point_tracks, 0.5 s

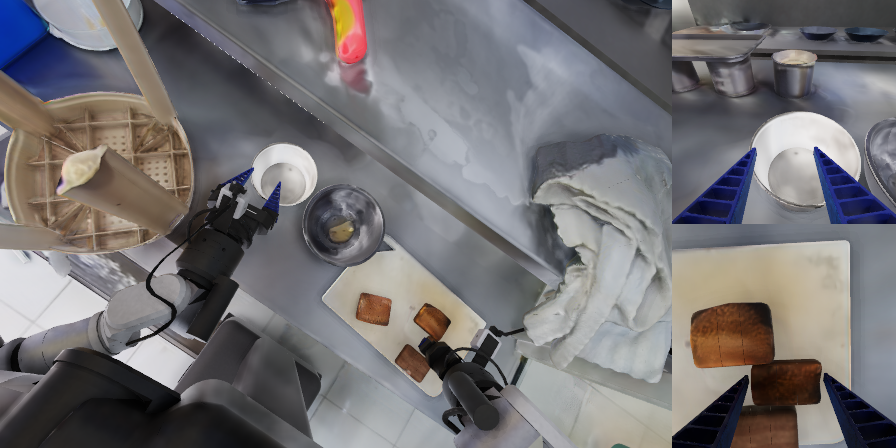R 231 289 741, 3 -6 100, 73 68 2, 77. L -141 -90 649, 37 -80 47, 88 46 8, 58. Camera 760, 18 -17 -97
0: (455.7, 380.0, 0.621)
1: (422.5, 337.2, 0.740)
2: (453.6, 366.2, 0.742)
10: (233.1, 227.1, 0.592)
11: (282.3, 187.8, 0.652)
12: (246.9, 169.2, 0.645)

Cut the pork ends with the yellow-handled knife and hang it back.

0: (472.7, 390.2, 0.567)
1: (434.6, 343.0, 0.686)
2: (466.4, 373.0, 0.687)
10: (233.1, 227.2, 0.592)
11: (282.5, 188.0, 0.652)
12: (246.6, 169.2, 0.645)
